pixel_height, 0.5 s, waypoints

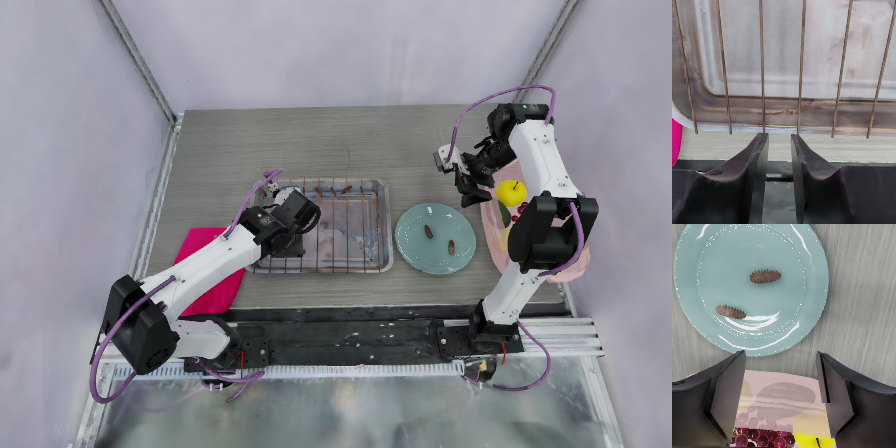R 297 772 496, -50 86 -5, -10 0 99, 60. L -123 815 367, -2 88 47, 100 1 3, 17. Camera 941, -1 88 47, 100 1 0

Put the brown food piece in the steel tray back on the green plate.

R461193169500500500501 L259248137501504501501
